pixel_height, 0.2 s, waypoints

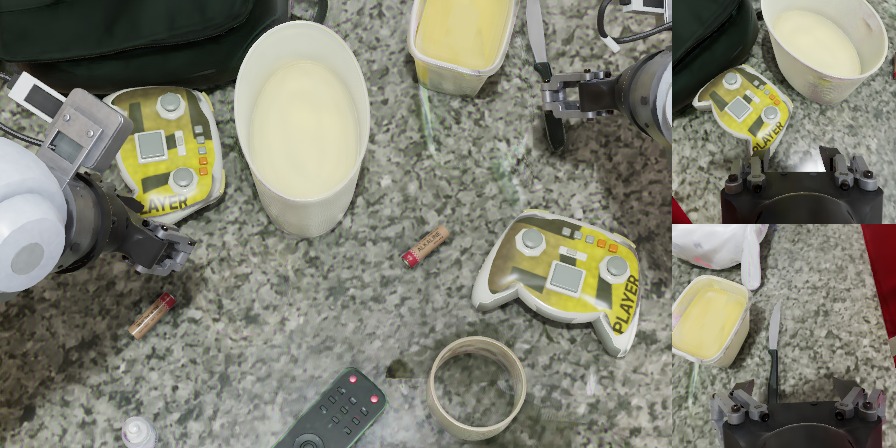R 239 913 473, -6 87 49, 99 0 12, 89. L -148 903 332, 23 92 31, 81 -1 -58, 57. Camera 993, 0 94 35, 100 0 0

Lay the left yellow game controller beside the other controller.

R598085079500500500501 L122211077502503500510
